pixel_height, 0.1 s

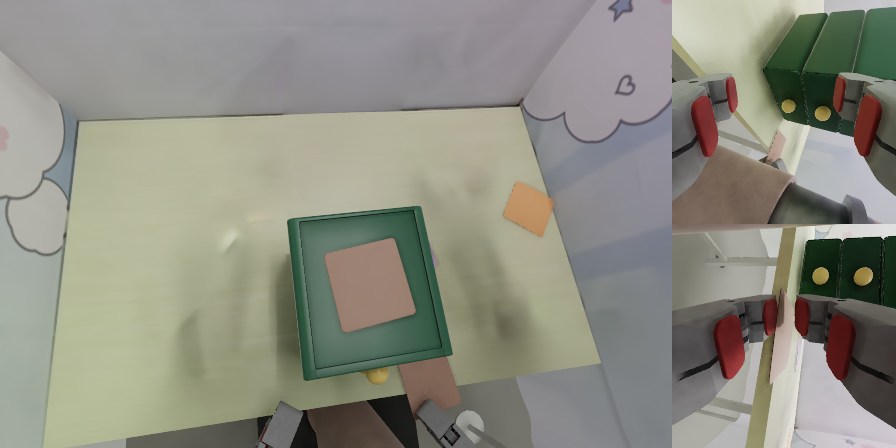R 230 621 -156, -64 19 74, -12 -98 15, 26. L -17 538 -149, 41 44 80, 20 -90 39, 106. Camera 629, 11 95 28, 99 -12 0

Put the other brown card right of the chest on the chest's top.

R423407009500500500483 L282424089499500500499
